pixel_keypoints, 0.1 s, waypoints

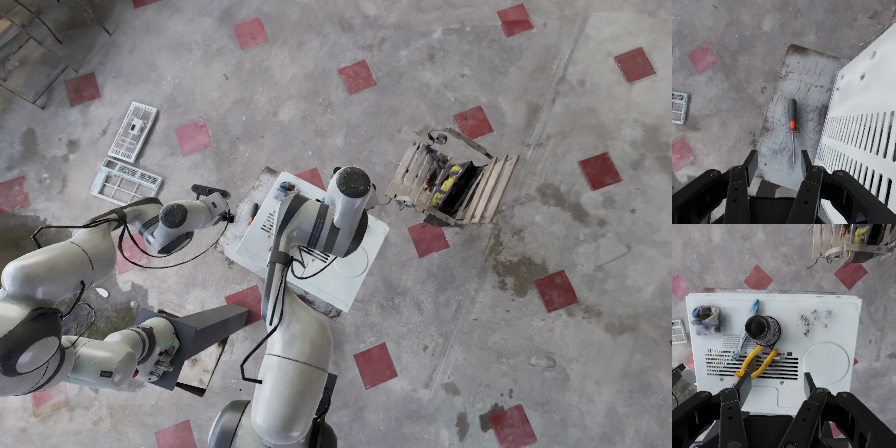R -7 -8 939, -10 20 97, 89 45 0, 65. L -418 -34 1183, 5 -4 100, 98 21 -4, 54. Camera 1432, 0 -16 -99

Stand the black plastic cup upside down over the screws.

R499459525481467521509487521 L387482553409485548390479547
